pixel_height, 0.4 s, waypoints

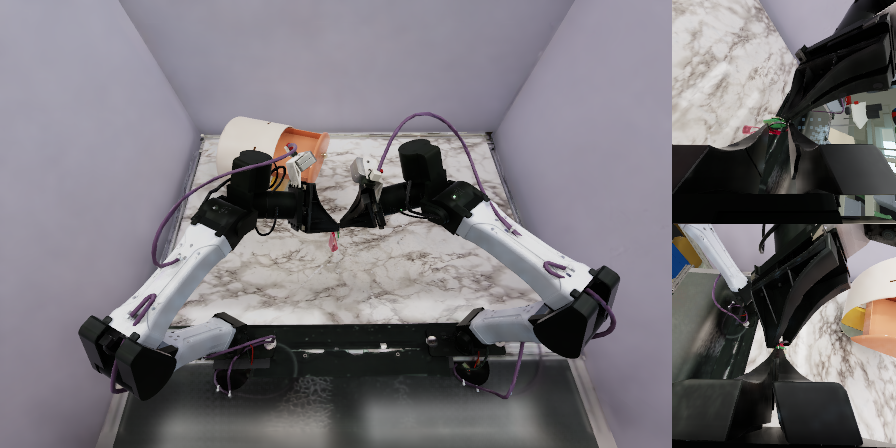R 18 552 320, -95 27 -12, -12 2 99, 2. L -12 562 323, 91 35 20, 40 -71 -58, 30. Camera 852, 0 87 49, 100 0 0

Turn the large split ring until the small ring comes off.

R343221298499500499498 L331226280499499464485
